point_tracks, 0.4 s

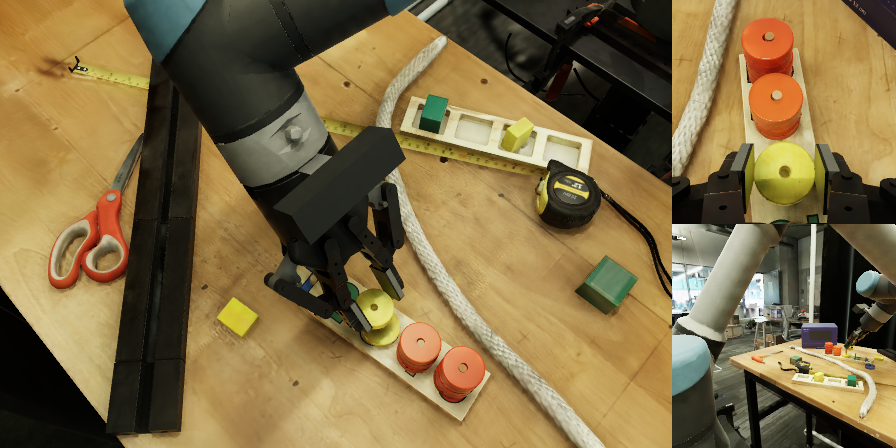R 31 65 489, 45 74 50, -70 64 -32, 33. Camera 538, -1 -46 -89
0: (307.0, 193.1, 0.429)
1: (391.8, 277.8, 0.497)
2: (350.8, 318.7, 0.480)

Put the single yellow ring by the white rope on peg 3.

0: (317.0, 202.9, 0.428)
1: (395.7, 291.3, 0.494)
2: (364.9, 322.6, 0.481)
